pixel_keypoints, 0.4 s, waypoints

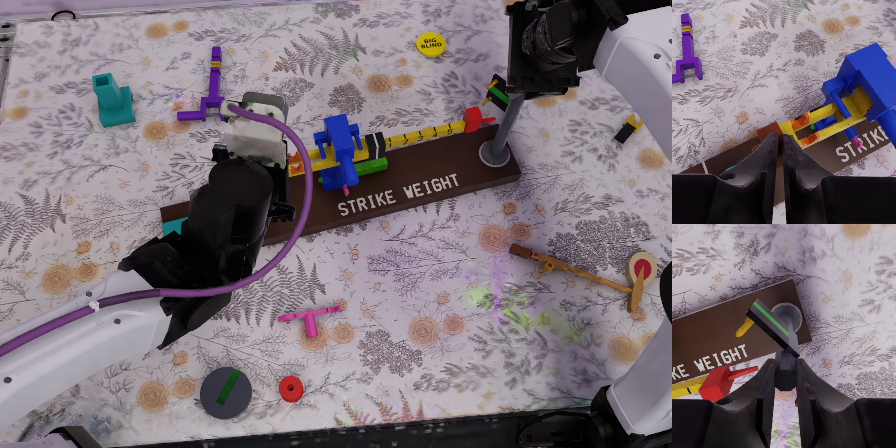R 233 -173 781, 3 -11 99, 100 3 -3, 16. L -75 -75 750, 18 -71 68, 98 17 -9, 3. Camera 813, -1 -42 -91

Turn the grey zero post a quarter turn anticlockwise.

R716281508674302507689301508 L411514500446409500431405499
